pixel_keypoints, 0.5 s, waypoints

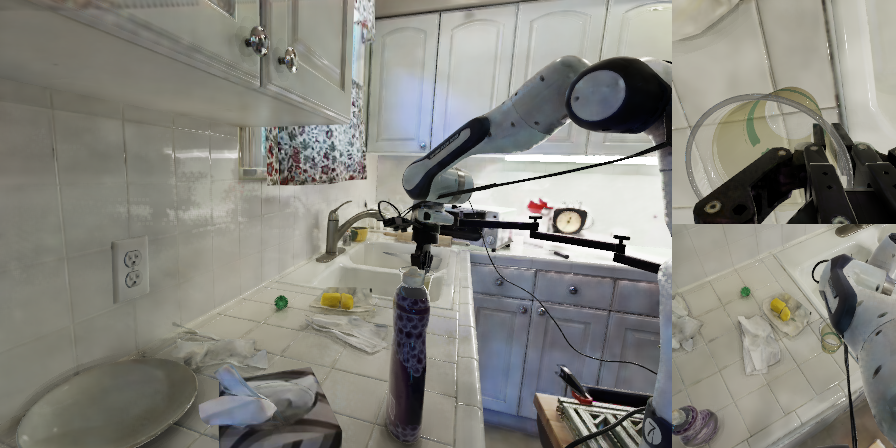R 232 166 962, -13 99 -2, 52 8 85, 7. Camera 575, 3 -99 -16

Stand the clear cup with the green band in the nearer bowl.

R589519497581583492585582500
